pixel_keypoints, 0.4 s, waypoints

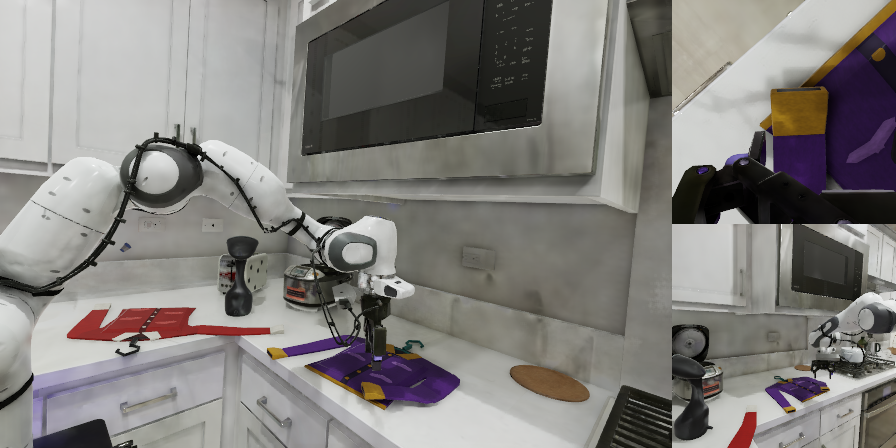R 87 329 781, -6 100 3, -7 -4 100, 87. Camera 440, 7 -100 -4

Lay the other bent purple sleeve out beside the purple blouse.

R541666476542761474532724477
